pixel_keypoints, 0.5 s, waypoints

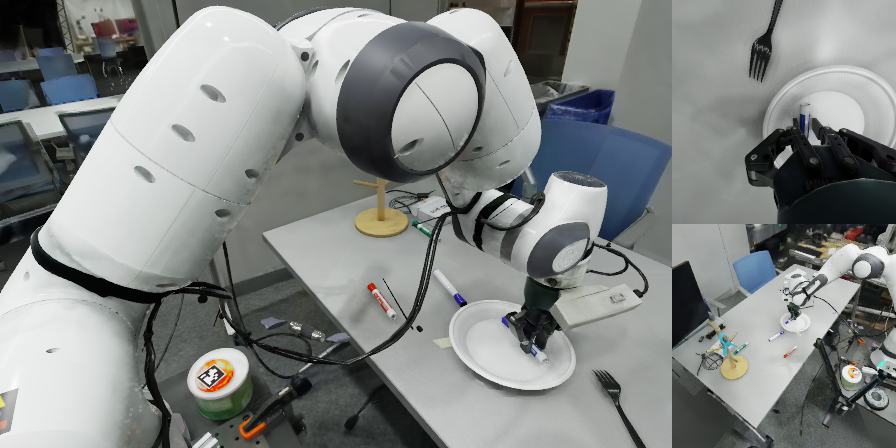R 377 229 748, 6 86 50, -96 19 -22, 30. Camera 622, -6 -86 -51

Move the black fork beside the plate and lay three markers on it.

R701570498701638500676649498
